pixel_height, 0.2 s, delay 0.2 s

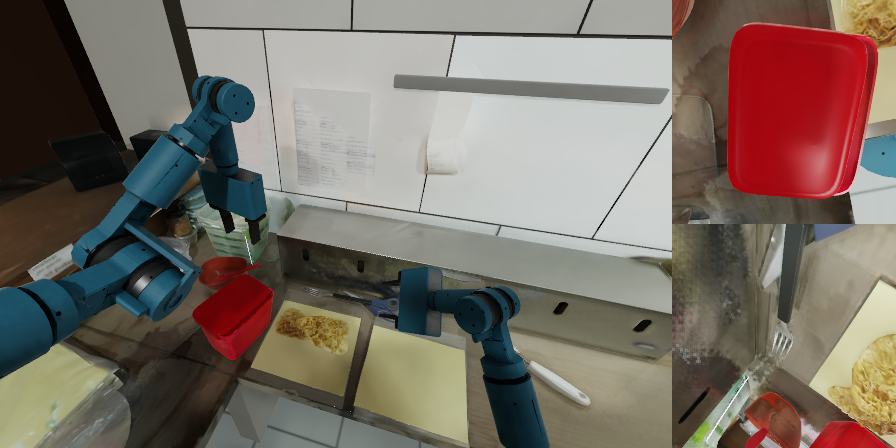R 134 590 493, -50 65 57, -13 59 -80, 72. L -213 406 533, 0 100 1, 87 1 -50, 72. Base. Camera 689, 0 58 81, 100 -1 0

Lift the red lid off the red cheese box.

R350301103479514546500 L242232283 B500500500
